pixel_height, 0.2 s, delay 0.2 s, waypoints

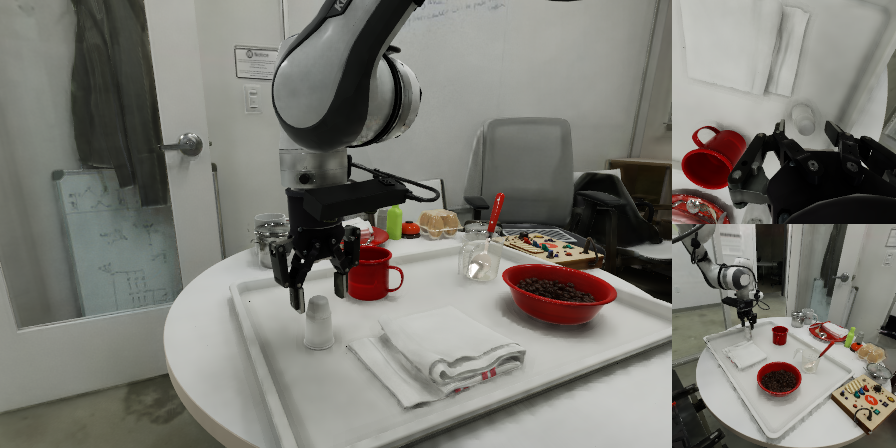R -26 236 479, 3 100 -1, -81 2 -59, 64. Camera 311, 0 25 97, 100 1 0

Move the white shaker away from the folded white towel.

R318309059501501504500
